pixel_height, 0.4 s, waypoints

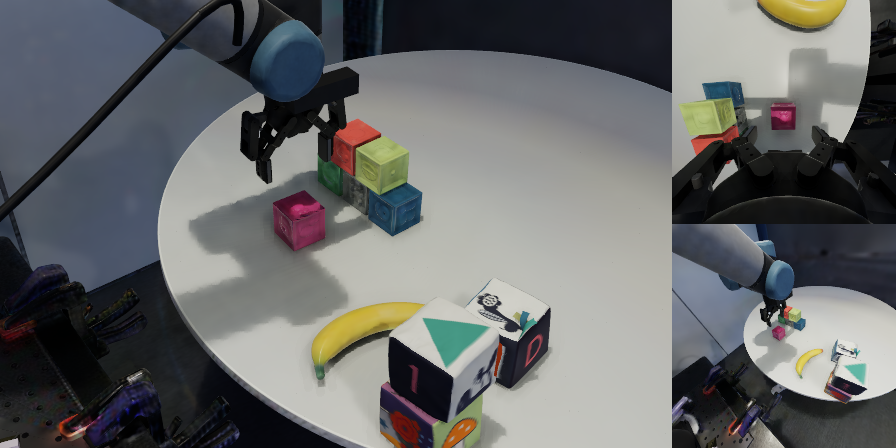R -54 599 891, 0 100 0, -83 0 -56, 85. Camera 719, 0 62 79, 100 0 0

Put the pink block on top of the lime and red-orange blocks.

R299216035500500500501
